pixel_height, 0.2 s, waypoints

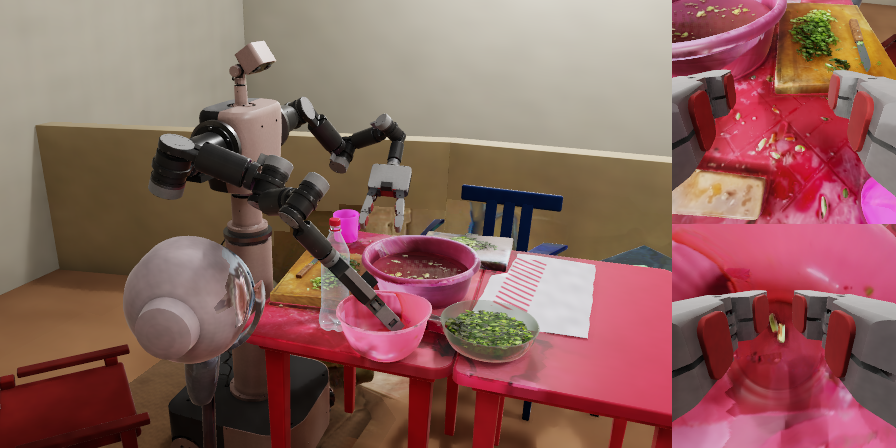R 148 778 1387, 60 77 22, 34 0 -94, 30. L 151 737 1998, -21 57 -79, -96 2 27, 105. Camera 844, 0 34 94, 100 0 0

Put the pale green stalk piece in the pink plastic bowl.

R393320079500500500499 L380226107500500500501
